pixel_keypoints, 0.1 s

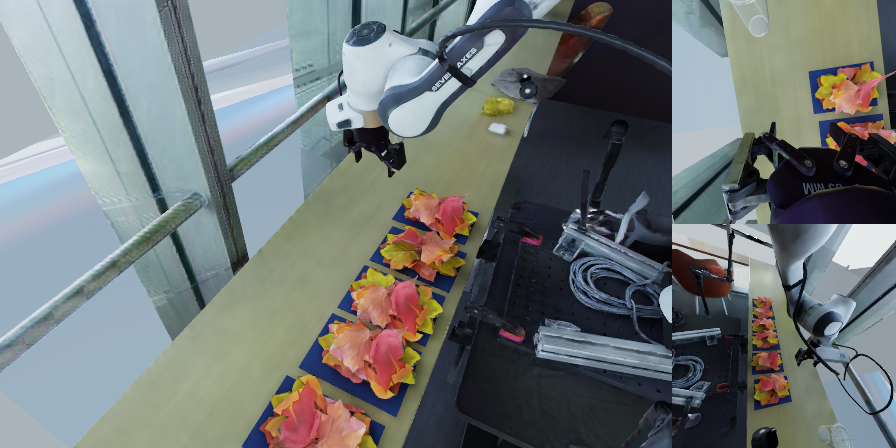R 93 -133 939, 14 53 83, 79 45 -42, 90. Camera 682, 0 -73 -68

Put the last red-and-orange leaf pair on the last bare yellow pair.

R536362495520407494558432491
